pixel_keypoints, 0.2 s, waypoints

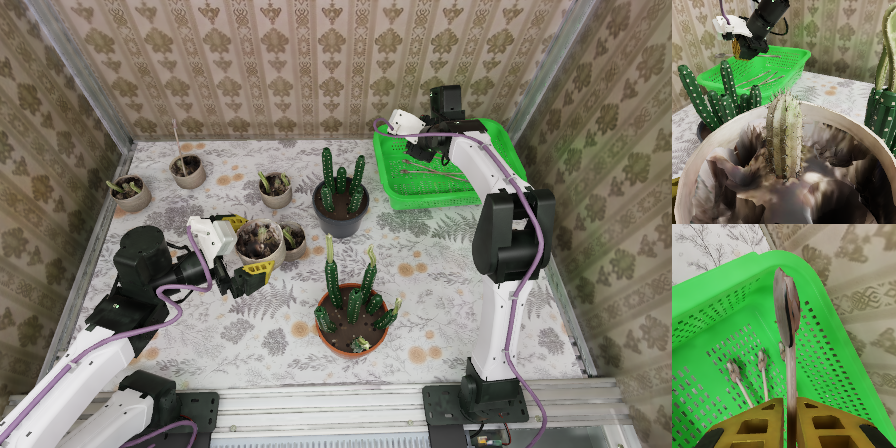R 195 -209 941, -19 -17 97, 42 -91 -8, 4. L -138 38 668, 85 -32 42, 50 74 -45, 83. Camera 840, 2 -54 -84

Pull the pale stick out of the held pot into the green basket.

R604379537584390534587382536 L355569500434562504412503496
